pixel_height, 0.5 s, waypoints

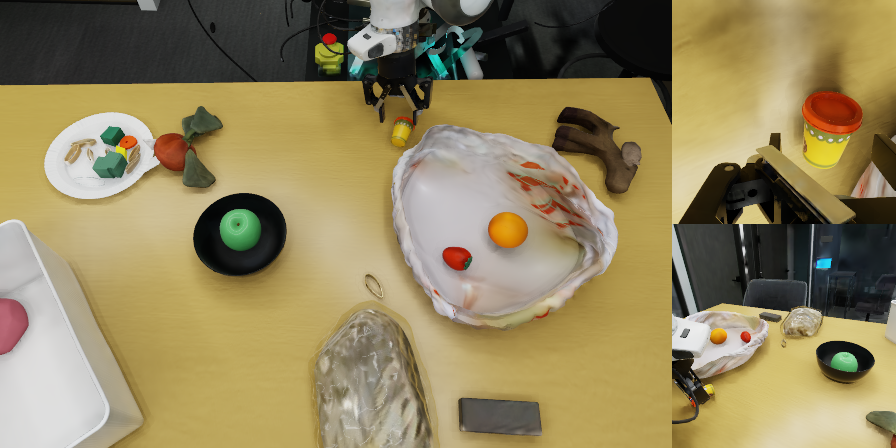R 137 769 658, 14 95 -29, 93 -23 -29, 66. Camera 818, 0 88 47, 100 0 0

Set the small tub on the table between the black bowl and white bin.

R402131027499500499501
